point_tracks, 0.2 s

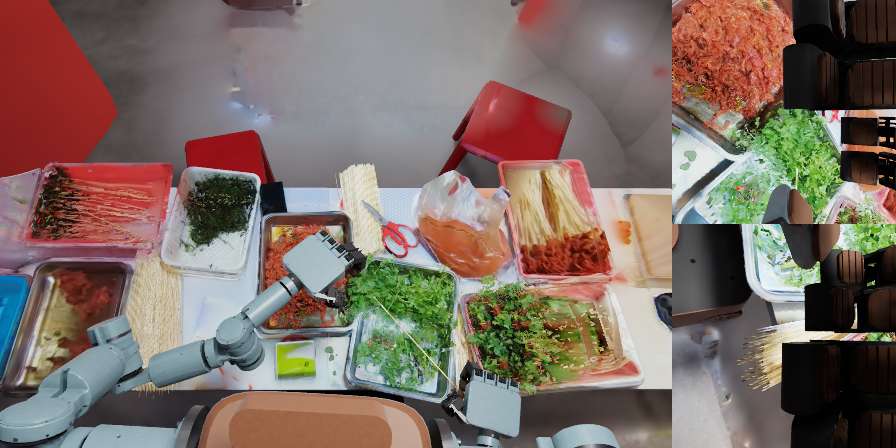R 286 372 1090, -21 40 89, -64 64 -43, 0, tips -72 -84 97, -67 -95 101, -40 -88 82, -14 -82 62, 6 -92 53. L 20 125 1066, 12 51 85, 44 -79 41, 38, tips -73 78 105, -76 125 112, -53 137 111, -12 82 60, 8 92 53. Camera 1273, 1 -45 -89
0: (487.4, 381.9, 0.983)
1: (463.8, 384.0, 1.095)
2: (459.2, 390.9, 1.086)
3: (-0.072, -0.084, 0.097)
4: (-0.067, -0.095, 0.101)
5: (-0.040, -0.088, 0.082)
6: (-0.014, -0.082, 0.062)
7: (0.006, -0.092, 0.053)
10: (338.7, 255.6, 0.964)
11: (350.5, 269.2, 1.078)
12: (339.1, 291.2, 1.054)
13: (-0.073, 0.078, 0.105)
14: (-0.076, 0.125, 0.112)
15: (-0.053, 0.137, 0.111)
16: (-0.012, 0.082, 0.060)
17: (0.008, 0.092, 0.053)

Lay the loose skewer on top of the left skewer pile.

0: (464.6, 349.4, 1.000)
1: (441.4, 355.6, 1.110)
2: (438.3, 363.3, 1.100)
4: (-0.068, -0.096, 0.101)
10: (338.6, 255.6, 0.964)
11: (350.6, 268.9, 1.078)
12: (338.9, 291.5, 1.054)
13: (-0.072, 0.078, 0.105)
15: (-0.053, 0.136, 0.111)
16: (-0.012, 0.082, 0.061)
17: (0.008, 0.092, 0.054)
